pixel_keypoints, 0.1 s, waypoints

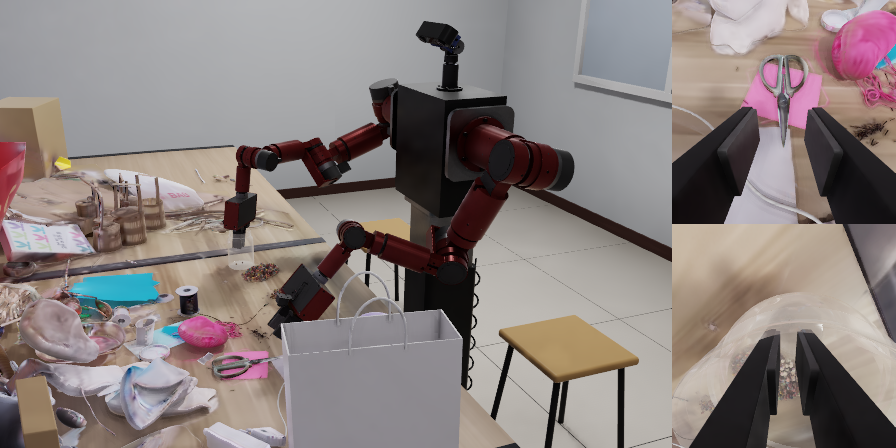R -299 59 2112, -10 96 27, 26 -24 94, 11. L -134 241 1592, -64 77 3, -35 -32 88, 34. Camera 857, 0 -94 -34

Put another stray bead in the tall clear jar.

R407472500402529501405527497 L475596500440648498446662502
